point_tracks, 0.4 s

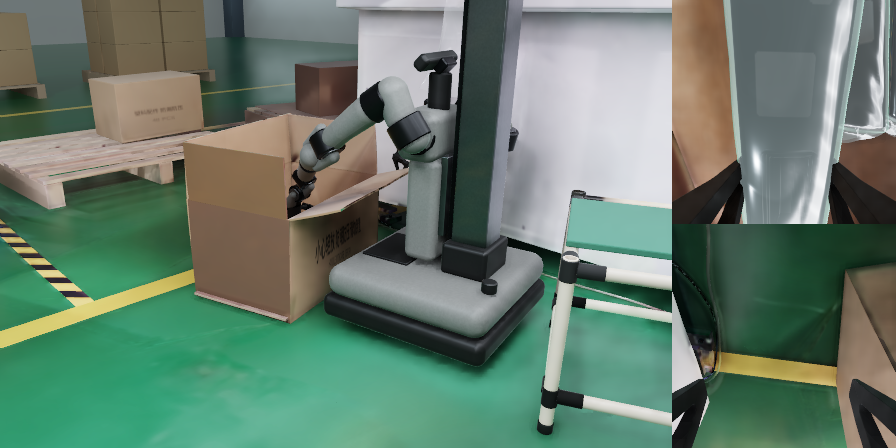R 257 -192 2175, -13 84 53, -65 33 -69, 89. L -152 52 2081, -5 89 46, 79 32 -52, 49. Camera 894, 0 -94 -34
0: (414.0, 140.3, 2.112)
1: (415.7, 166.7, 2.213)
2: (398.6, 174.8, 2.138)
10: (292.7, 207.9, 2.026)
11: (299.6, 242.6, 2.063)
12: (284.5, 235.9, 2.099)

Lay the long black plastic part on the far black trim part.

0: (414.0, 140.3, 2.112)
1: (415.7, 166.8, 2.213)
2: (398.5, 174.8, 2.138)
10: (293.4, 209.3, 2.054)
11: (301.3, 241.6, 2.103)
12: (286.2, 236.8, 2.128)
